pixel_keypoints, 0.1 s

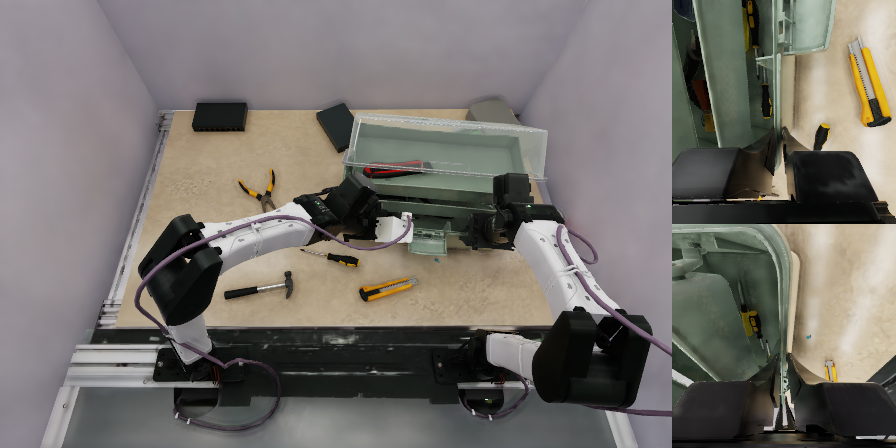R 307 26 851, 9 15 99, -9 99 -14, 10. L 74 5 861, 59 10 80, -7 99 -7, 11. Camera 864, 0 -48 -88

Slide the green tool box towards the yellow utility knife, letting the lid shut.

R646507499631511499630523500 L503496499531510500531497499
